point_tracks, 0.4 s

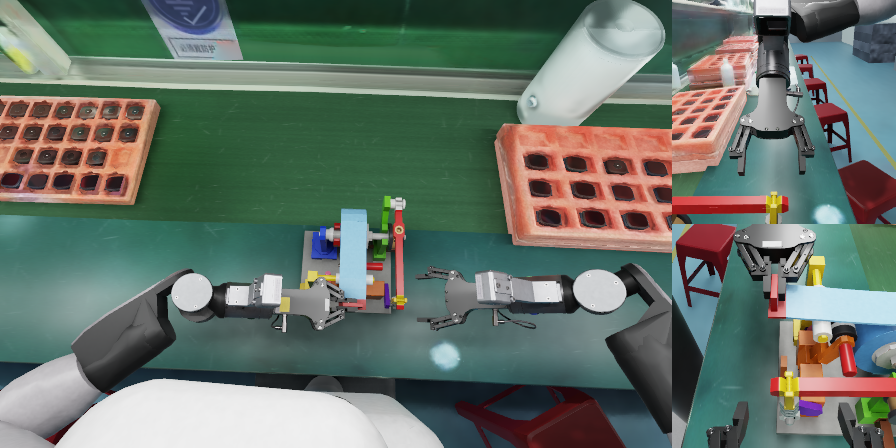R 160 134 642, -83 14 54, 4 -95 32, 69. L 27 144 630, 97 10 24, -2 95 -32, 7. Camera 841, 0 -33 -94
0: (495.5, 295.6, 0.577)
1: (425.4, 323.3, 0.627)
2: (423.5, 273.7, 0.656)
10: (283.5, 301.9, 0.602)
11: (351.0, 312.7, 0.626)
12: (351.1, 297.3, 0.634)

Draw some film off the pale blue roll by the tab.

0: (495.5, 295.5, 0.578)
1: (425.4, 323.6, 0.627)
2: (423.5, 273.1, 0.656)
10: (283.3, 307.4, 0.599)
11: (351.1, 316.7, 0.624)
12: (351.2, 305.1, 0.630)
